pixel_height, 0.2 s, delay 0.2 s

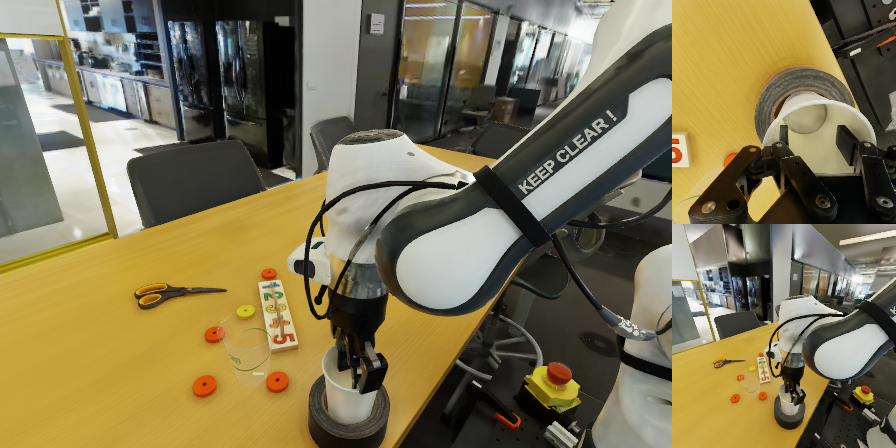R 44 424 364, 2 100 -2, 34 -2 -94, 52. Camera 516, 2 44 90, 100 -5 0

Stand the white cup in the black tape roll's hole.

R352379089502500502501
